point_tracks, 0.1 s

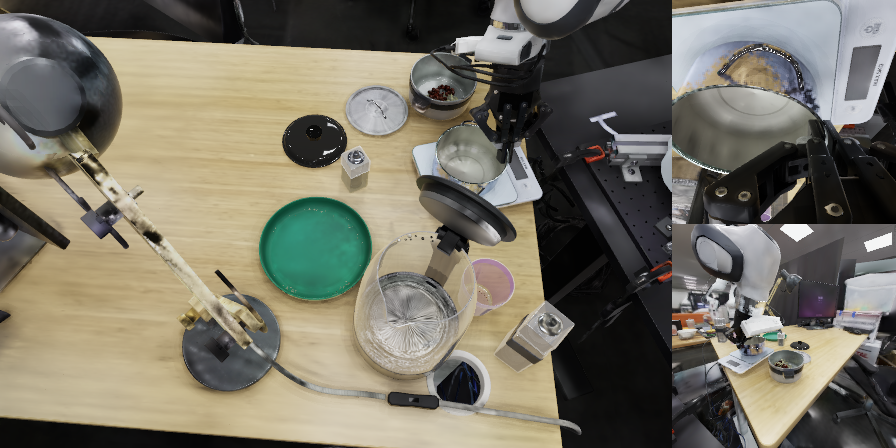R 281 -116 843, 5 83 55, 99 -9 5, 8. Camera 772, 0 -46 -89
0: (514.9, 83.5, 0.777)
1: (496.5, 155.2, 0.842)
2: (512.6, 153.8, 0.843)

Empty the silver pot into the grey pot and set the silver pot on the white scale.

0: (515.2, 83.7, 0.777)
1: (499.0, 155.2, 0.842)
2: (510.7, 154.2, 0.843)
